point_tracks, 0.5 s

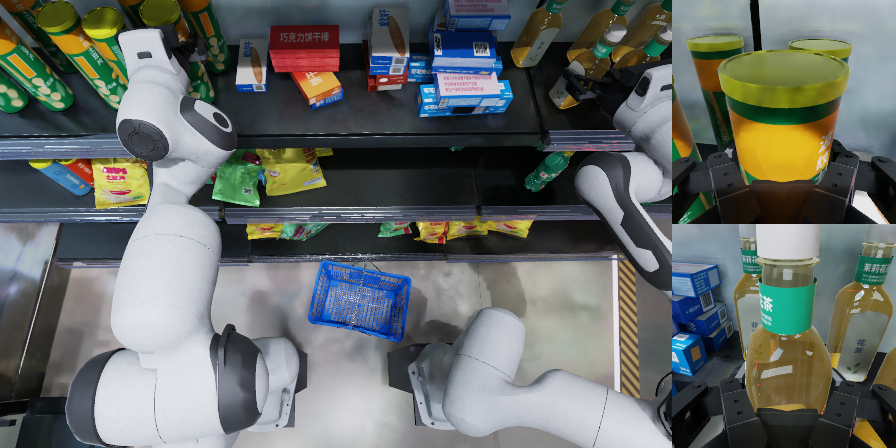R 538 -332 811, -21 -72 66, 97 -21 7, 56. L -322 -369 747, -13 -76 63, 99 -14 5, 64. Camera 1150, 0 -36 -93
0: (622.8, 99.1, 0.732)
1: (567.1, 74.5, 0.809)
2: (599.6, 68.2, 0.814)
10: (166.0, 69.6, 0.671)
11: (196.3, 37.2, 0.749)
12: (154.0, 42.0, 0.745)

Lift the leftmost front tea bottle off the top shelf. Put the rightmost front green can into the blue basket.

0: (631.5, 97.1, 0.705)
1: (583.1, 69.4, 0.783)
2: (601.1, 66.8, 0.786)
10: (153.2, 95.1, 0.618)
11: (183.8, 61.3, 0.698)
12: (157.0, 62.6, 0.697)
